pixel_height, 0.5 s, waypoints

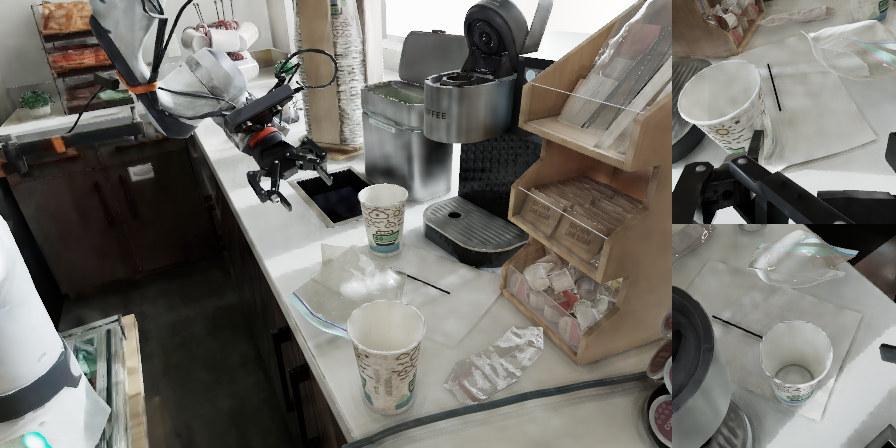R -74 345 725, 59 50 -63, -80 25 -55, 88. Camera 463, -4 49 87, 100 9 0

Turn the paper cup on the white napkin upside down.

R339206079456446494500
